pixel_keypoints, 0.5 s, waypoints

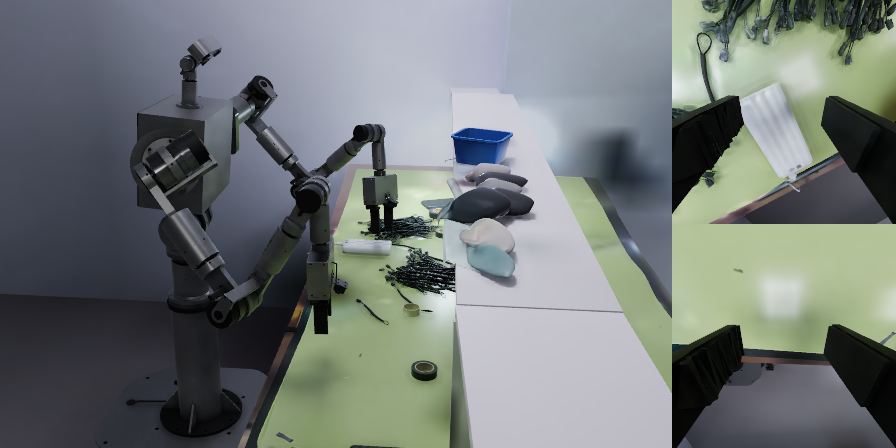R -28 205 1509, 3 94 34, -8 34 -94, 72. L 145 12 2165, 6 99 13, -54 14 -83, 72. Camera 844, 0 -94 -34

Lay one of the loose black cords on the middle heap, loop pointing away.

R486565499490627499486656499 L557487427549551422574547412
